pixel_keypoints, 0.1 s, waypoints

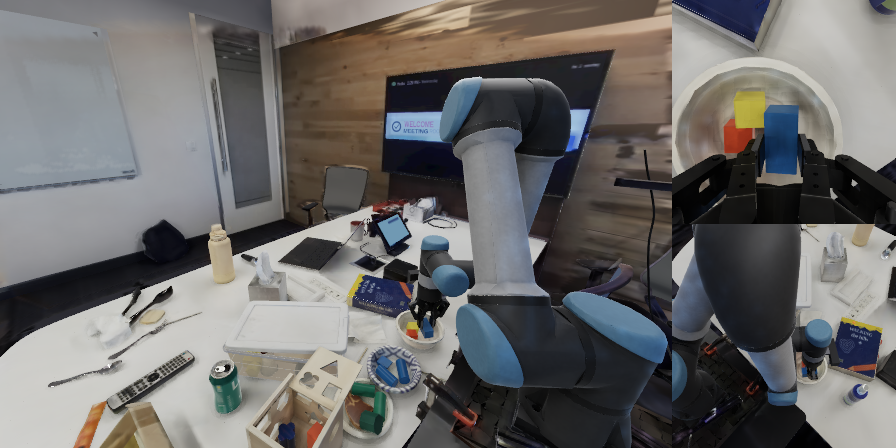R 297 324 888, 3 93 36, 100 -6 7, 28. Camera 684, 1 -93 -36

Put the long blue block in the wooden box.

R594591486587638488594638486
